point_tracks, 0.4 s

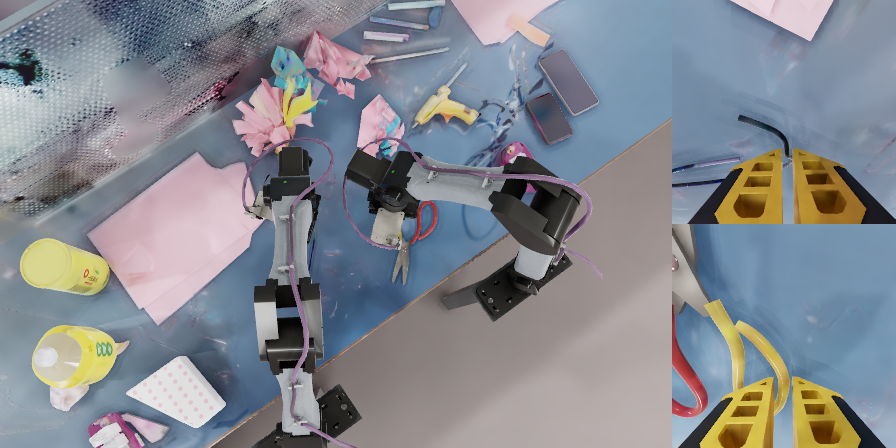R 114 -32 1183, -1 21 98, -98 -19 3, 9. L -73 3 1167, 1 23 97, 28 -94 22, 4. Camera 1167, 0 -20 -98
0: (395.7, 194.1, 1.066)
1: (396.1, 210.4, 1.183)
2: (382.5, 207.8, 1.184)
10: (297.0, 211.1, 1.051)
11: (303.0, 220.2, 1.170)
12: (299.7, 230.7, 1.165)

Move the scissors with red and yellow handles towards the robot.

0: (396.3, 193.2, 1.070)
1: (395.1, 208.9, 1.187)
2: (385.8, 207.4, 1.187)
10: (297.1, 211.0, 1.051)
11: (302.9, 220.2, 1.170)
12: (299.8, 230.4, 1.165)
